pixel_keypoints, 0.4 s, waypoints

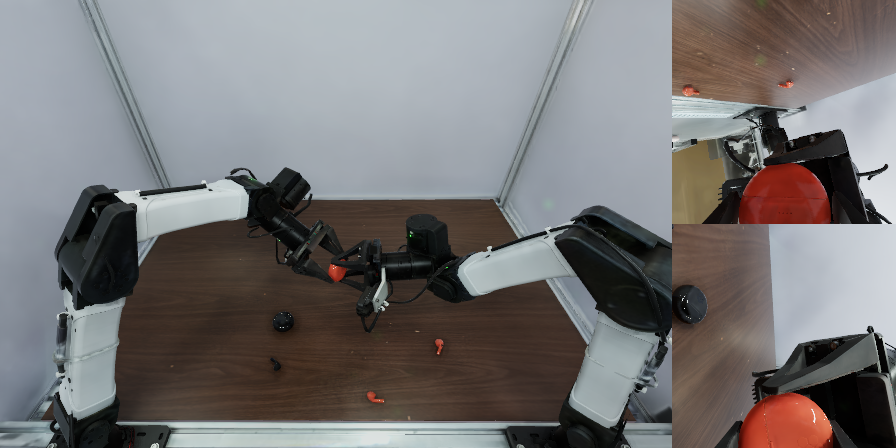R 9 94 660, -97 9 21, -20 -76 -62, 49. L -1 89 661, 77 62 11, 51 -72 47, 57. Camera 655, -1 -77 -64

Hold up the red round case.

R562562500507582495502553505 L454510499509543497491583502
